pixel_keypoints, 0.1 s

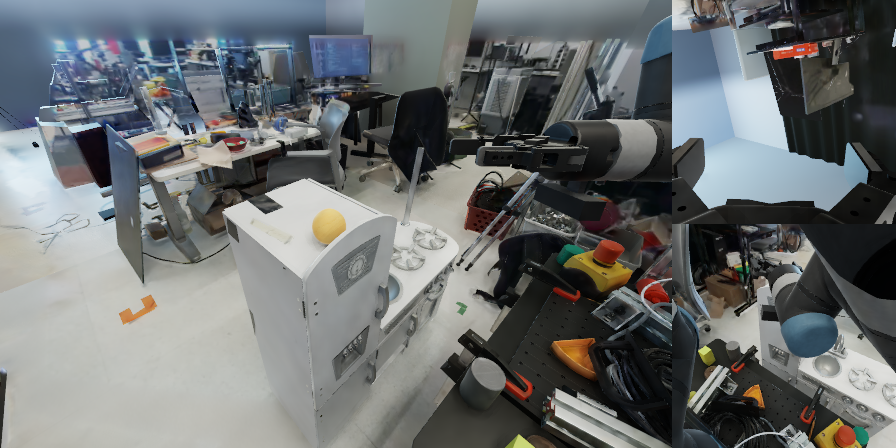R 171 -95 353, -100 -2 5, -5 38 -92, 85. Camera 783, 0 -82 -57

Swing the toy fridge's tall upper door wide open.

R724422544621423597635429620
